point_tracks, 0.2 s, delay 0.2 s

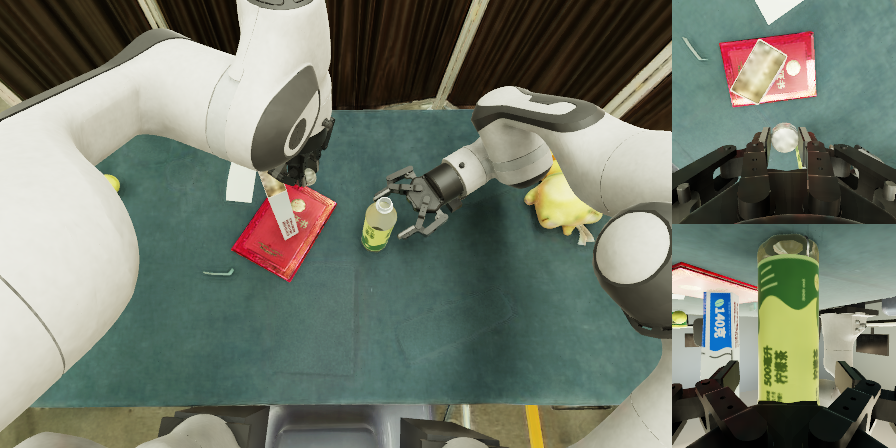R 107 -14 807, -86 52 0, 49 81 -32, 85. L -49 -88 648, 0 36 93, 59 -75 29, 26. Camera 864, 1 -36 -93
0: (438.6, 186.9, 0.807)
1: (375.1, 197.1, 0.823)
2: (402.4, 238.4, 0.790)
10: (299.7, 127.5, 0.536)
11: (314.4, 160.9, 0.655)
12: (297.4, 180.7, 0.641)

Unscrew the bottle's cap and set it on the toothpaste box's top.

0: (449.0, 180.4, 0.807)
1: (385.3, 190.8, 0.823)
2: (413.2, 231.7, 0.790)
10: (267.3, 125.1, 0.544)
11: (282.8, 163.8, 0.659)
12: (275.2, 172.3, 0.653)
